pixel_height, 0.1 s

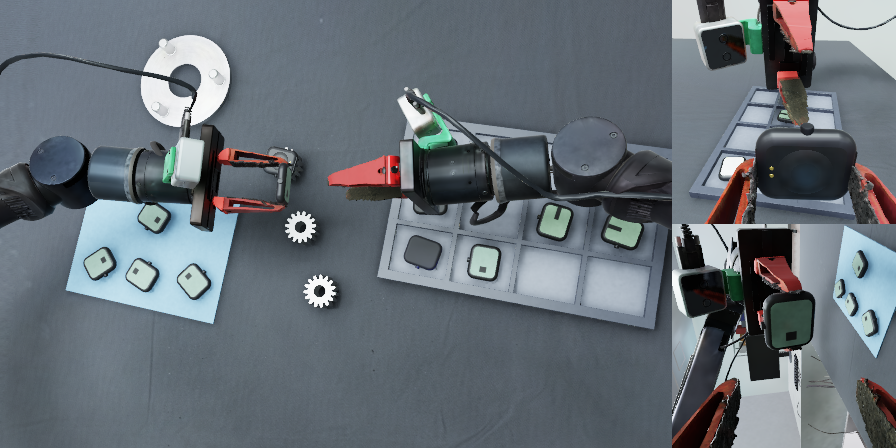R -123 660 140, -99 15 -2, 15 99 -3, 53. L -210 673 152, 99 14 -9, -9 -1 -100, 43. Camera 852, -21 97 15, 98 21 0

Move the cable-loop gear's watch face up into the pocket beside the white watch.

R331184196503505515501 L273185183500494486487
